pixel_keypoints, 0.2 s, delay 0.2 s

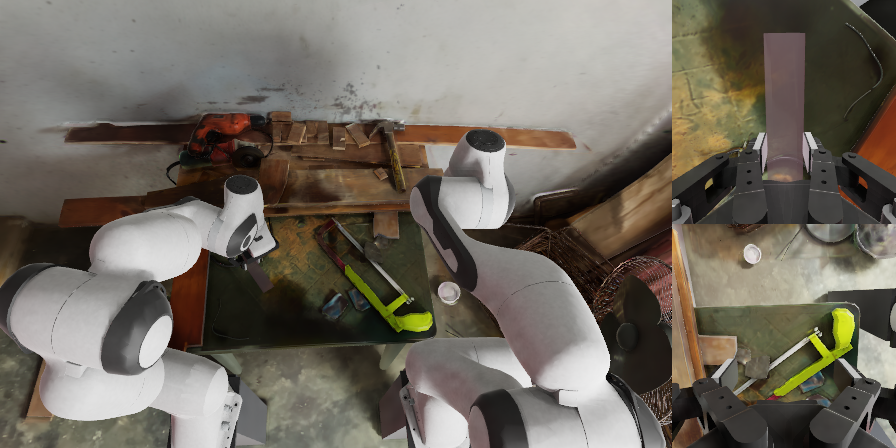R 261 10 1028, -2 49 87, 0 87 -49, 85. L -242 104 1166, -11 59 80, -79 44 -43, 32. Camera 1196, 2 -51 -86

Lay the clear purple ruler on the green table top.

L424561487424596494429589483
